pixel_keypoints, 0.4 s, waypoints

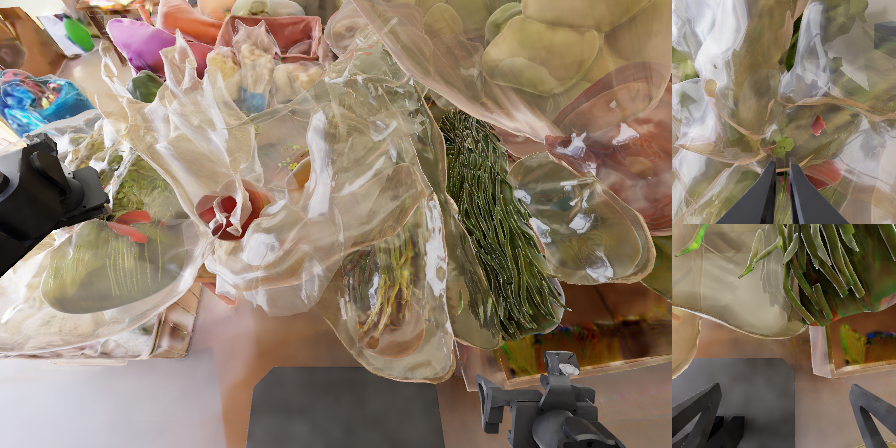R 278 249 469, 0 -13 99, 100 0 0, 99. L -427 -24 537, -17 20 96, 87 -42 24, 10. Base. Camera 566, 0 -50 -87

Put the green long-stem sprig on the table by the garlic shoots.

R735836500 L207441471268474476254482478 B500500500
